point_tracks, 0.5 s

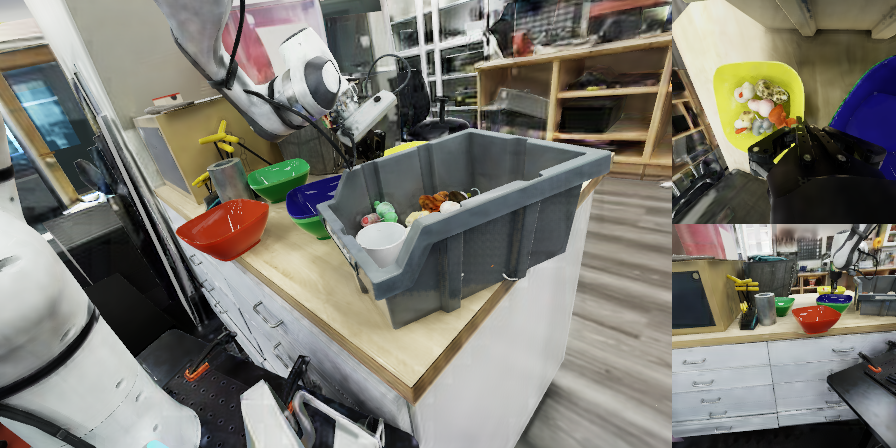R 106 -127 762, 54 63 55, -70 70 -11, 3. Camera 357, -22 -86 -46
0: (353.8, 134.0, 0.696)
1: (381.9, 169.4, 0.763)
2: (375.6, 175.7, 0.761)

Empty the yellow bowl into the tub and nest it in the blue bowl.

0: (328.3, 86.3, 0.637)
1: (360.5, 130.0, 0.704)
2: (354.1, 135.9, 0.702)
